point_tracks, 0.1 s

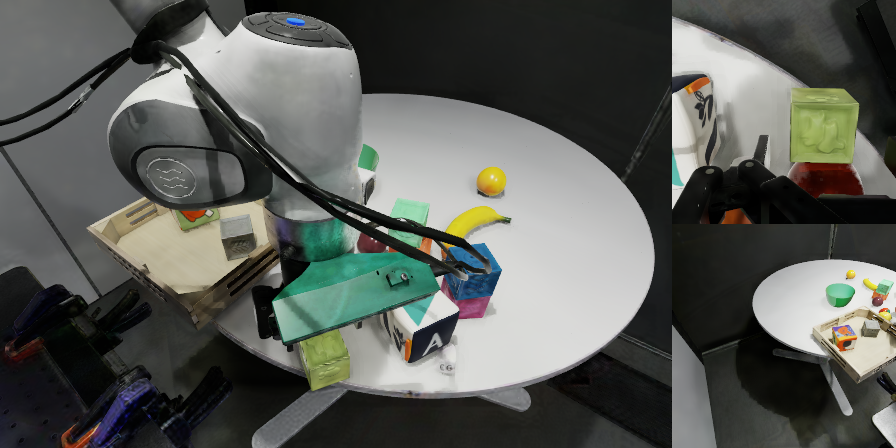R -16 136 469, 2 76 65, -94 24 -25, 84. Camera 487, -3 -76 -65
0: (317.8, 266.7, 0.391)
1: (362.1, 321.0, 0.482)
2: (282.2, 347.3, 0.456)

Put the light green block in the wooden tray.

0: (318.2, 269.9, 0.395)
1: (361.9, 323.1, 0.486)
2: (282.9, 349.7, 0.460)
